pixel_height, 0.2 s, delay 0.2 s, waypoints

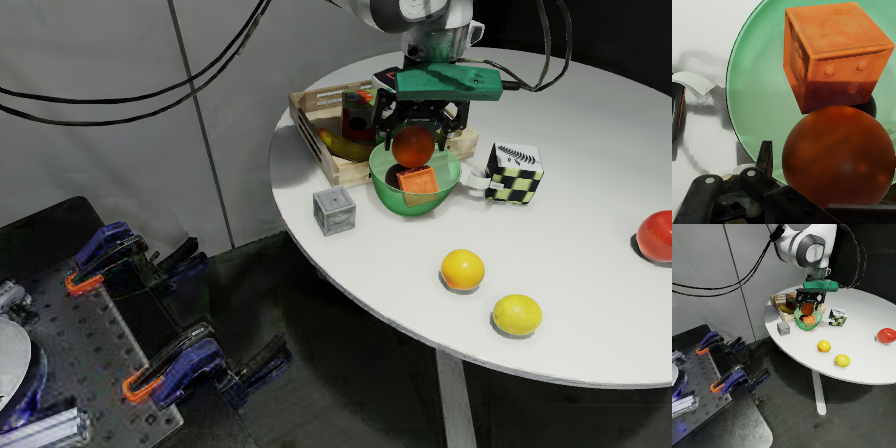R 135 424 598, -1 100 1, -100 -1 -1, 88. Camera 511, 0 71 70, 100 -1 0

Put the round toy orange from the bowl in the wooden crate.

R414149088500500500456
